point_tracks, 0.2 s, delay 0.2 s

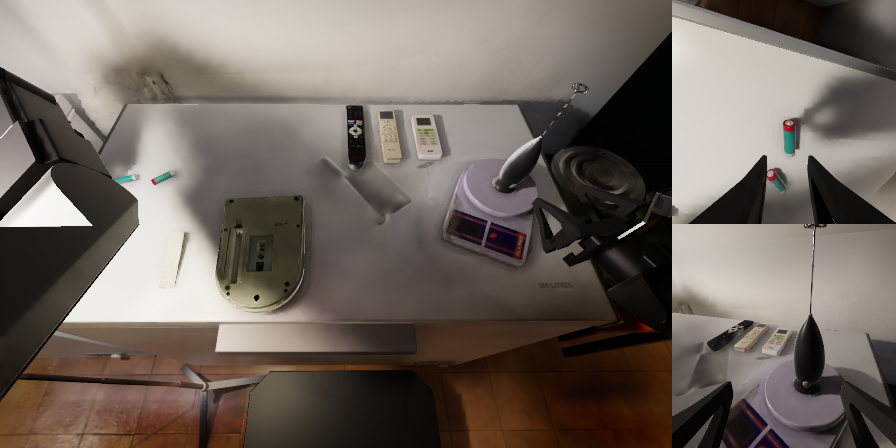R 349 -39 459, -33 -76 55, 94 -26 21, 83. L -489 -109 597, 8 29 95, -26 -92 30, 31. Base. Camera 530, 0 -51 -86
0: (631.4, 264.4, 0.393)
1: (535.8, 207.3, 0.449)
2: (588.5, 190.9, 0.470)
10: (27.4, 135.2, 0.483)
11: (91.0, 159.0, 0.605)
12: (91.4, 180.7, 0.589)
base: (0.000, 0.000, 0.000)

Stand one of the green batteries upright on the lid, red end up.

0: (631.2, 264.5, 0.393)
1: (535.6, 207.3, 0.448)
2: (588.6, 190.8, 0.470)
10: (46.4, 148.4, 0.514)
11: (105.1, 170.1, 0.635)
12: (105.8, 190.2, 0.619)
